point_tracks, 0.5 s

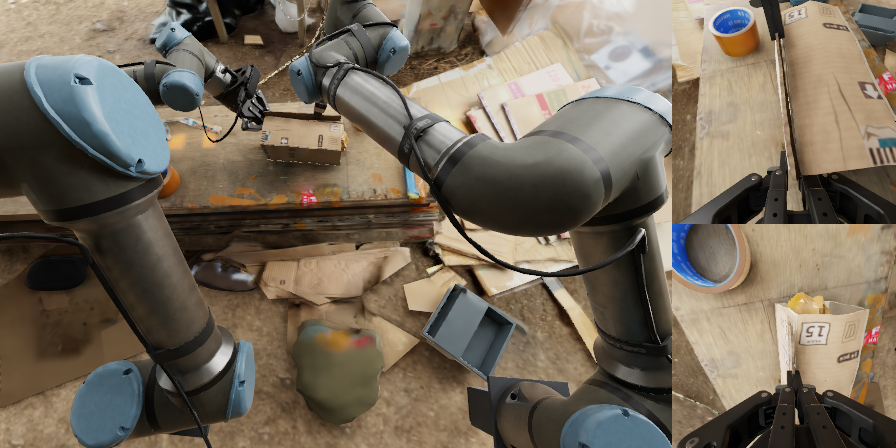R -49 -296 824, -25 47 85, -10 86 -50, 2. L -185 -279 887, 55 37 74, -16 92 -35, 12. Camera 1014, -3 -40 -92
0: (328.0, 74.2, 0.723)
1: (318.2, 110.9, 0.830)
2: (317.1, 116.5, 0.819)
10: (239.0, 98.9, 0.797)
11: (270.5, 131.6, 0.881)
12: (273.0, 122.6, 0.892)

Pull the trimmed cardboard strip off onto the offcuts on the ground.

0: (356.7, 63.2, 0.682)
1: (342.3, 103.0, 0.790)
2: (341.7, 108.3, 0.780)
10: (238.2, 99.9, 0.796)
11: (270.1, 132.2, 0.880)
12: (272.1, 123.2, 0.892)
